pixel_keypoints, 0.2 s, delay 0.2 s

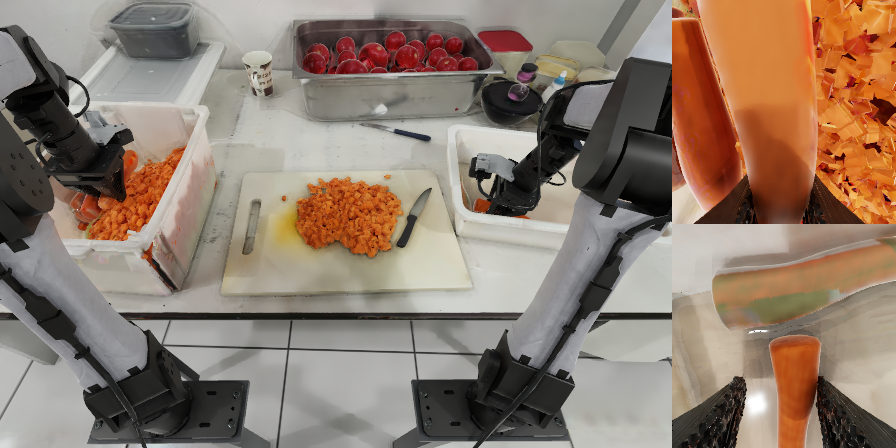R 329 -34 703, -27 54 80, 36 -71 60, 47. L -393 -51 591, 2 58 81, 100 1 -3, 25. Camera 562, 1 -61 -79

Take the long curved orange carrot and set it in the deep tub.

R696422512653491517655460509 L232376492284454497272454496
